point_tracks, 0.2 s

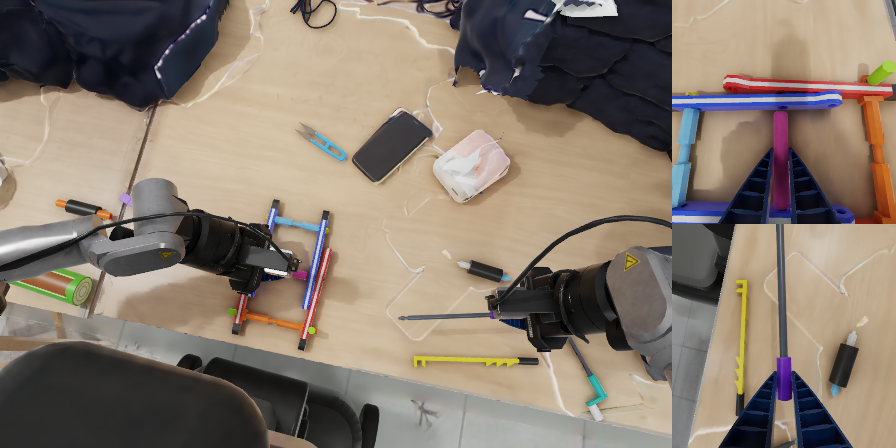R 282 149 794, -35 28 89, -3 -96 29, 14. L -102 87 898, 58 30 76, -20 95 -22, 14. Camera 911, 0 -22 -98
0: (562.1, 304.0, 0.686)
1: (507.9, 324.2, 0.789)
2: (505.1, 303.6, 0.799)
10: (234.4, 254.2, 0.807)
11: (279.6, 279.3, 0.895)
12: (283.7, 261.7, 0.902)

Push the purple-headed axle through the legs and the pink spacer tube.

0: (538.4, 302.6, 0.683)
1: (486.8, 319.8, 0.787)
2: (485.4, 307.5, 0.793)
10: (234.5, 254.4, 0.807)
11: (280.6, 275.8, 0.896)
12: (283.0, 265.4, 0.900)
